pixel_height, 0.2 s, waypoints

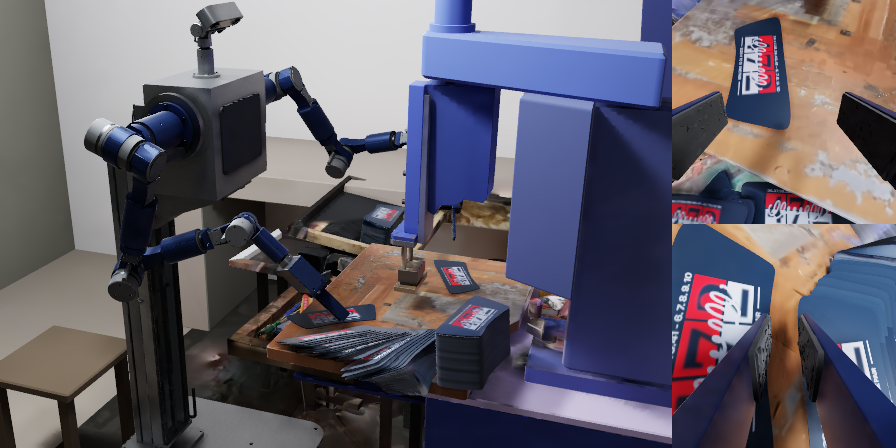R 12 817 1629, 71 69 -12, 24 -40 -88, 19. L 281 771 2024, 1 70 -71, -100 1 0, 86. Camera 846, 0 34 94, 100 0 0

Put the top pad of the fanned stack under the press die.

R338310037514499496542 L436236071500499501501
